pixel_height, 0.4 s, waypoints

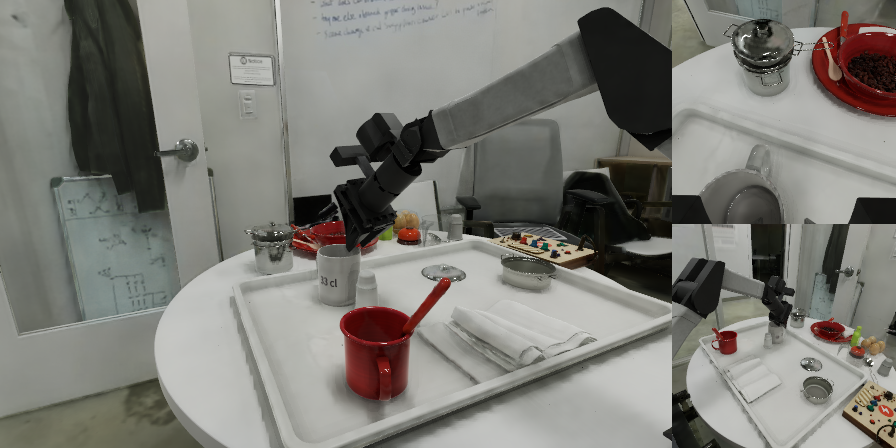R 36 210 650, -49 67 55, 75 0 67, 34. Camera 316, -1 25 97, 100 3 0

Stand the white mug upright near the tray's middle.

R352252086499499499501
